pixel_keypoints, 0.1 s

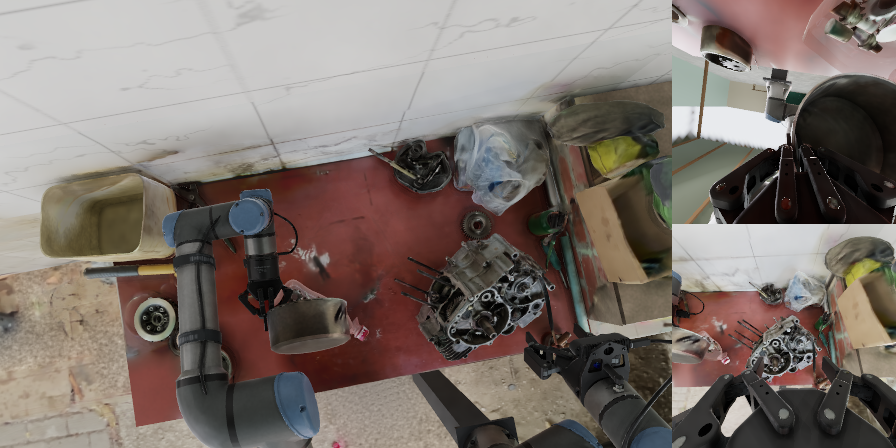R 408 204 910, -9 -38 92, 99 -17 3, 88. L -160 241 1141, 9 99 6, 97 -10 20, 8. Camera 1343, 0 -9 -100

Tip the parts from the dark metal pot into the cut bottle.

L426580469436651485428653487
